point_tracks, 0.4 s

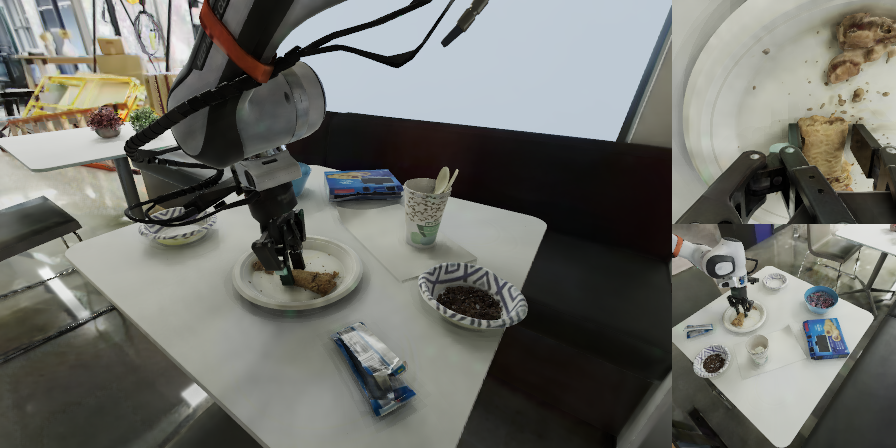R -74 82 568, 20 90 38, 30 -43 85, 43. Camera 345, 0 -89 -45
0: (274.0, 207.7, 0.523)
1: (285.2, 282.1, 0.541)
2: (300.3, 262.2, 0.595)

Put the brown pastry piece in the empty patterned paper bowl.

0: (274.5, 206.6, 0.521)
1: (285.7, 280.5, 0.542)
2: (299.6, 262.3, 0.591)
